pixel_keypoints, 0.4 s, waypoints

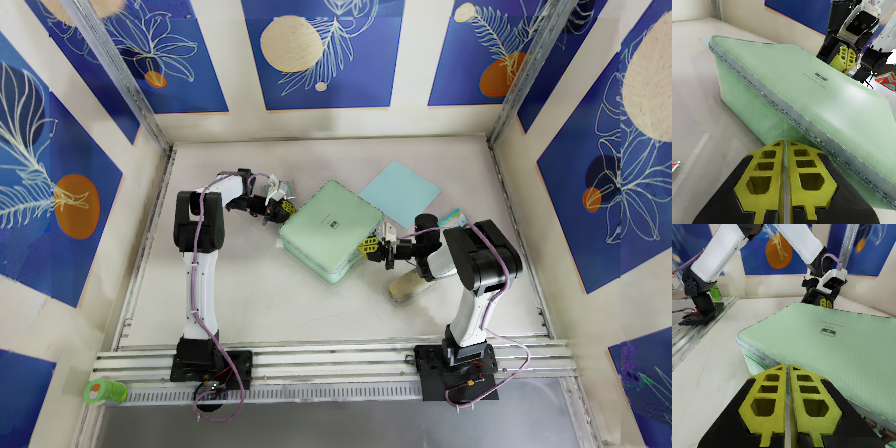R 70 67 986, -98 -1 22, 13 -86 50, 0. L -124 -28 1093, 95 25 20, -1 64 -77, 0. Camera 971, -2 -50 -86

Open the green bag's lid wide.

R566533504523534506524525506 L424472494462492493463484493
